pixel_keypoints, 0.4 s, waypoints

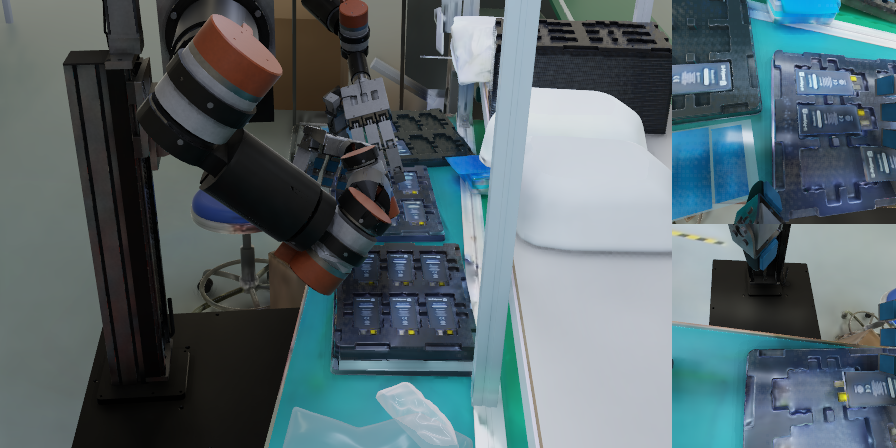R -55 -62 1806, -31 92 21, -45 5 -89, 137, tips -101 -34 149, -160 -195 131, -132 -215 127, -102 -232 126. L 59 -156 2029, 21 72 66, 57 46 -68, 140, tips -104 37 147, -155 202 129, -125 218 128, -91 229 130. Base. Camera 872, 0 -88 -47

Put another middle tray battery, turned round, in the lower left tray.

R489377501489456502451459500t499499500i500500500m500500500r500500500 L517342501548425499507382502t500500500i500499500m500500500r500500500 B500500500
